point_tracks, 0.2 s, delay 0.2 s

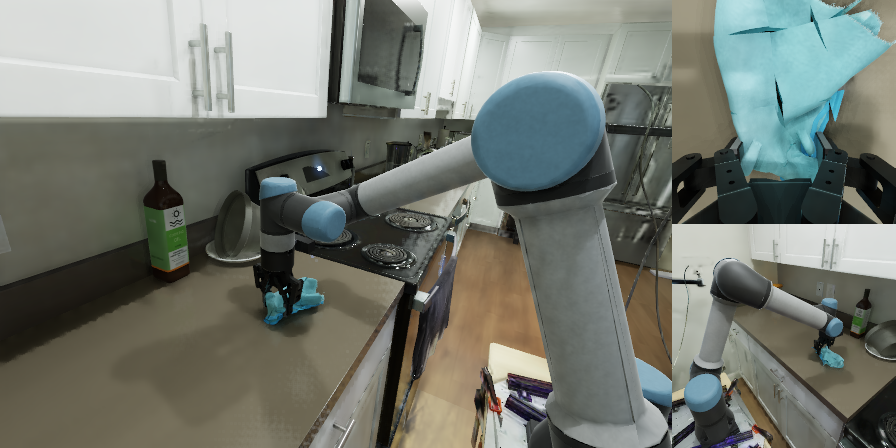R -140 193 775, -7 94 34, 83 24 -51, 54. Camera 480, 7 -94 -34
0: (277.6, 259.7, 0.734)
1: (266.1, 299.4, 0.794)
2: (289.1, 311.0, 0.756)

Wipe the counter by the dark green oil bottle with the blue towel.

0: (282.3, 255.8, 0.749)
1: (271.5, 295.4, 0.808)
2: (292.2, 305.7, 0.773)
